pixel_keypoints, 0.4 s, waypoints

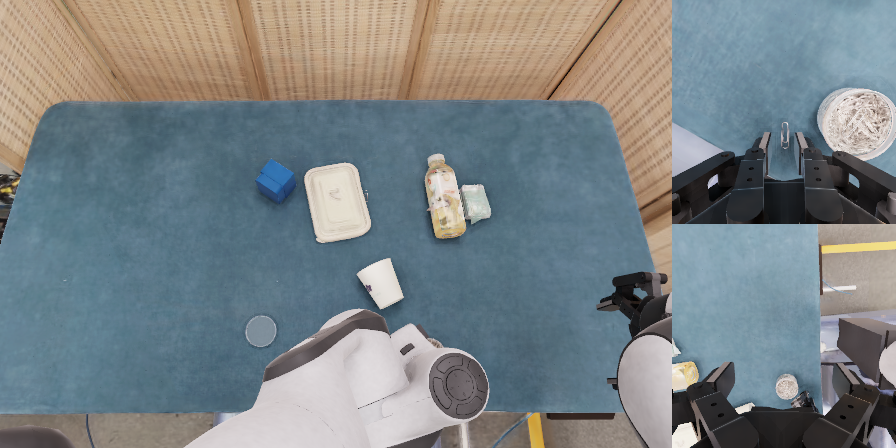R 352 153 533, 0 38 93, -9 92 -37, 85. L 137 295 767, 0 36 93, 83 -51 19, 21. Camera 853, 0 -36 -93

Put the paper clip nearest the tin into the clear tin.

R844658500 L584739518583727516563750515
